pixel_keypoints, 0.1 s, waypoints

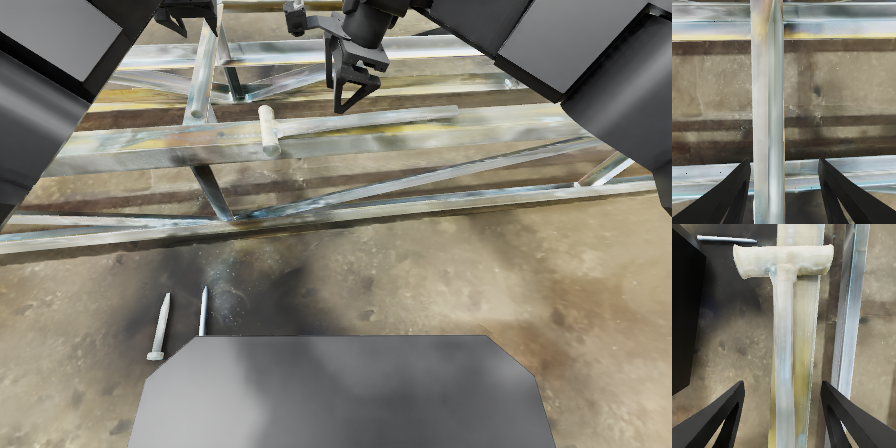R 1 -206 472, -35 53 77, -19 -85 49, 60. L -252 -359 551, -6 14 99, 99 -9 7, 53. Base. Camera 764, 2 -50 -87

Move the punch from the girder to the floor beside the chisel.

R533184499506331499496283500 L332126500387209500342212499 B502500501
